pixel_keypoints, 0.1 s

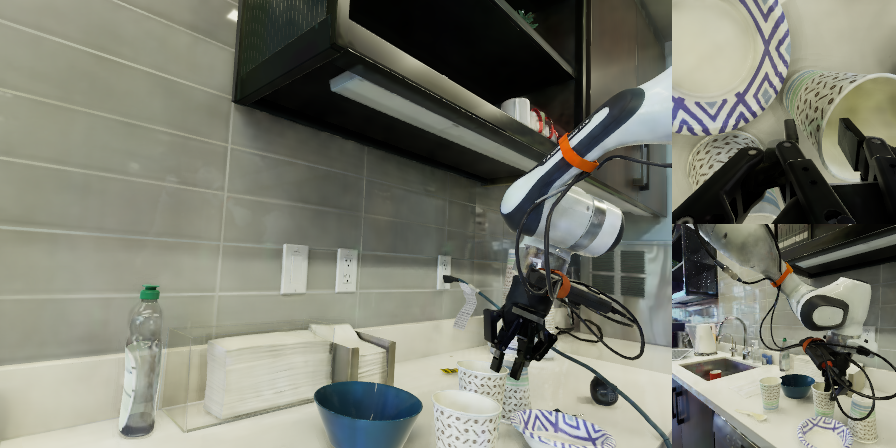R 305 259 698, -36 93 -11, -93 -37 -8, 31. Camera 294, 6 -99 8

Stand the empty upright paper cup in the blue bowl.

R687623503673720501662714504
